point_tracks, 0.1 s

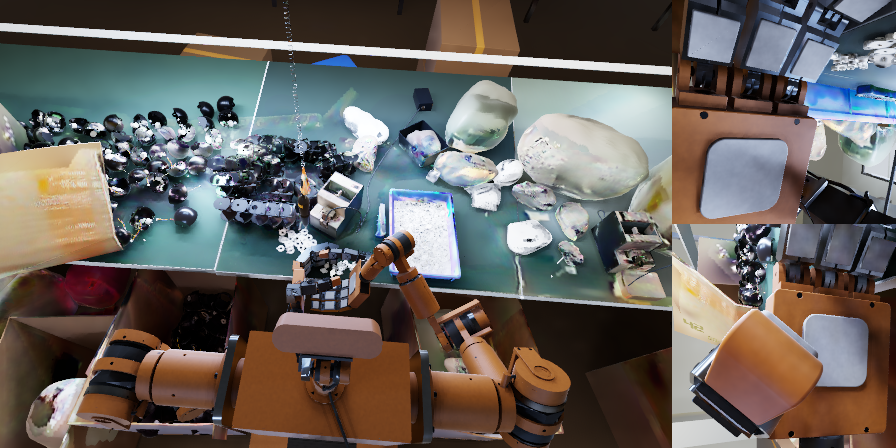R -52 150 1265, -91 -37 -15, 39 -91 -10, 114, tips -130 -32 146, -226 -161 107, -204 -194 104, -175 -220 94. L 1 174 1246, 98 4 -18, 18 -15 97, 111, tips -132 43 140, -204 168 110, -179 197 109, -150 222 99. Camera 1269, 2 -52 -86
0: (353.0, 280.8, 1.284)
1: (313.1, 286.1, 1.272)
2: (328.5, 250.3, 1.259)
3: (-0.130, -0.032, 0.146)
4: (-0.226, -0.161, 0.107)
5: (-0.204, -0.194, 0.104)
6: (-0.175, -0.220, 0.094)
10: (301.2, 274.1, 1.267)
11: (339.5, 270.9, 1.309)
12: (332.5, 282.2, 1.182)
13: (-0.132, 0.043, 0.140)
14: (-0.204, 0.168, 0.110)
15: (-0.179, 0.197, 0.109)
16: (-0.150, 0.222, 0.099)

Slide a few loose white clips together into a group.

0: (352.9, 280.8, 1.284)
1: (313.1, 286.1, 1.272)
2: (328.4, 250.3, 1.259)
6: (-0.175, -0.219, 0.094)
10: (300.4, 274.3, 1.266)
11: (338.8, 271.4, 1.308)
12: (331.5, 282.6, 1.181)
14: (-0.205, 0.168, 0.110)
15: (-0.178, 0.197, 0.108)
16: (-0.151, 0.222, 0.099)
